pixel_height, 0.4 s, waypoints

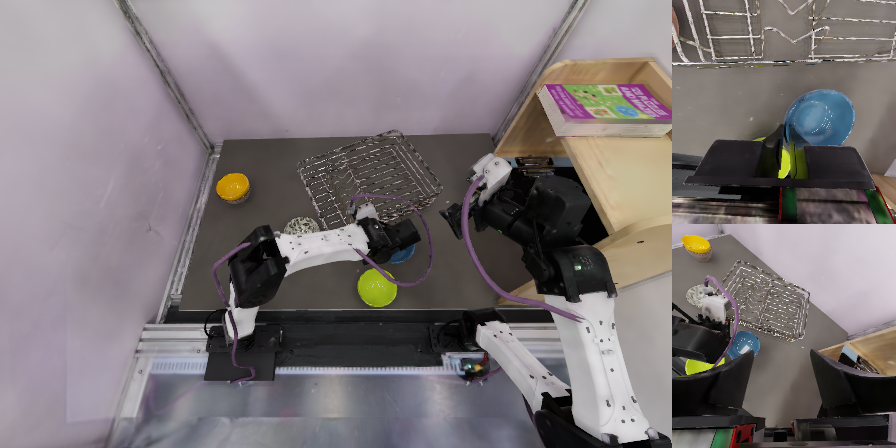R 247 518 352, -47 34 81, 77 -29 57, 89. L 90 763 345, 0 81 59, 92 -23 32, 6. Camera 854, -3 87 49, 100 4 0

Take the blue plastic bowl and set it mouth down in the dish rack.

R440183346483477510500 L376230172533514491494
